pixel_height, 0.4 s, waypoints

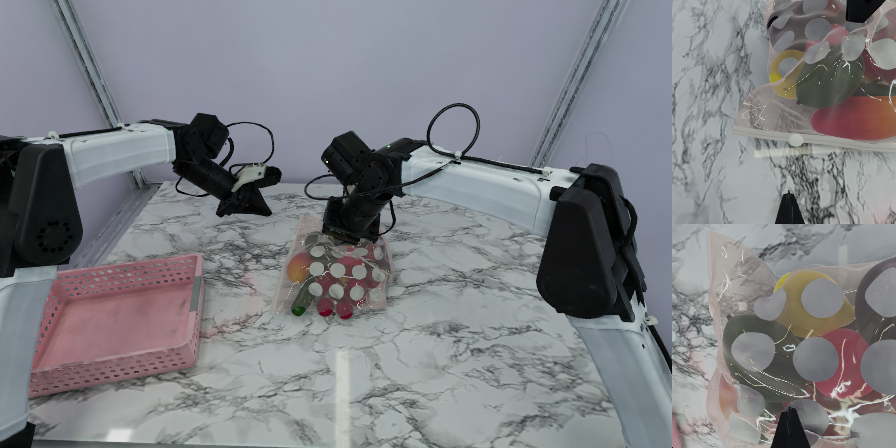R 11 457 488, -31 90 31, 94 34 -4, 0. L -144 446 561, 70 71 10, -4 17 -98, 0. Camera 574, 1 65 76, 100 -2 0

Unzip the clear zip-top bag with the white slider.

R349259077487501487500 L265212128
